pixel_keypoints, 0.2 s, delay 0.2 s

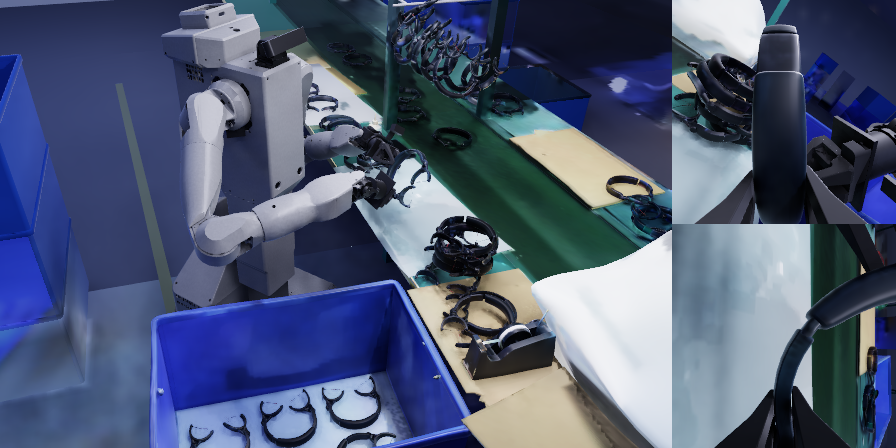R 177 -98 1865, 54 6 84, 55 -79 -29, 10. L 189 -194 1903, 39 52 -76, -76 -29 -58, 29. Camera 1128, 0 -83 -56

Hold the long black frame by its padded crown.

R534449505552456504556449504 L542388501556409505560413497
